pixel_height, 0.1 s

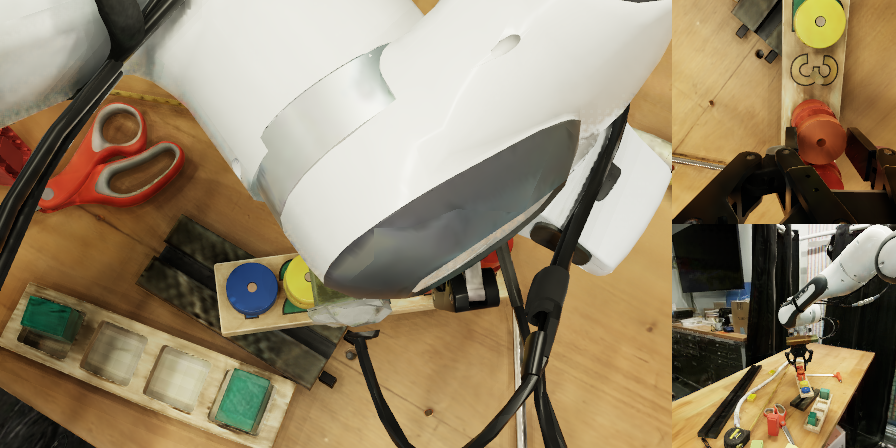R 64 604 150, -8 99 -9, -15 8 99, 35. Camera 677, 0 96 27, 100 0 0

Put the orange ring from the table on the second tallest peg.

R430249069500500500487
